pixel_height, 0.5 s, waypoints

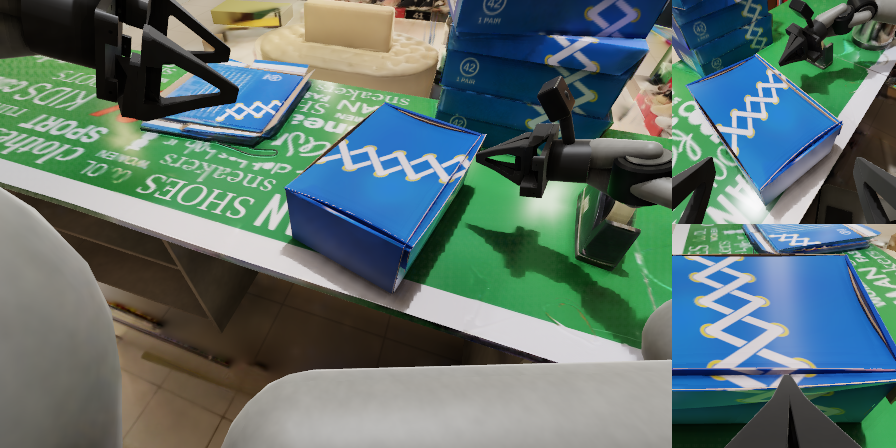R 231 315 428, -78 34 53, 56 -1 83, 0. L -110 134 321, 87 42 26, 29 1 -96, 88. Base. Camera 446, 0 74 67, 100 0 0

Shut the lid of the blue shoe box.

R498164128499500500500 L219070312500500500502 B500500500
